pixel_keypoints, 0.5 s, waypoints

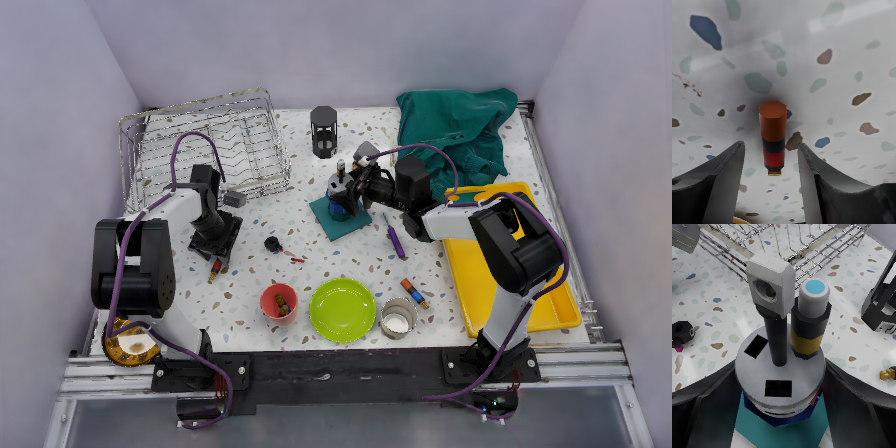R 8 -89 1002, -86 -33 39, 48 -76 43, 60. L -281 80 1030, 3 40 91, 96 25 -15, 41. Camera 961, 0 -49 -87

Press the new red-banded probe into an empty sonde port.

R550467500499452509507434491 L368527504397561502371549504
